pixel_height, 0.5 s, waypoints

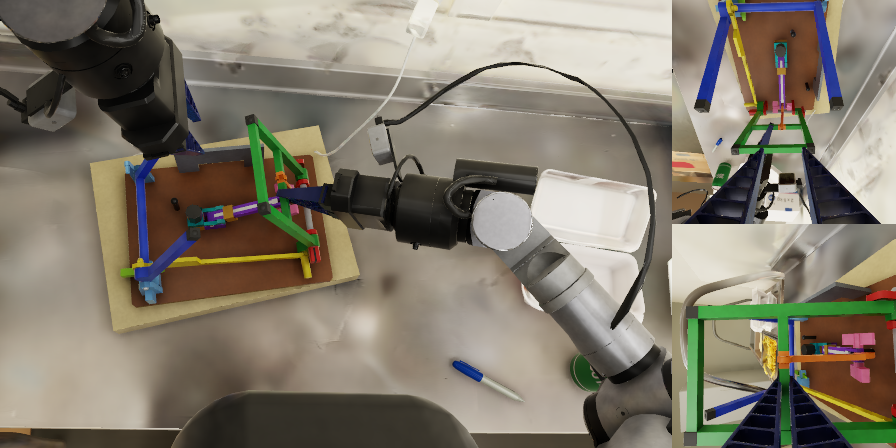R 27 689 277, -90 34 29, 38 92 7, 10. L -80 553 289, 25 97 4, -16 0 99, 40. Camera 878, 13 94 32, 99 -14 0

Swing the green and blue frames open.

R311187196494502533490 L194133325500500500501
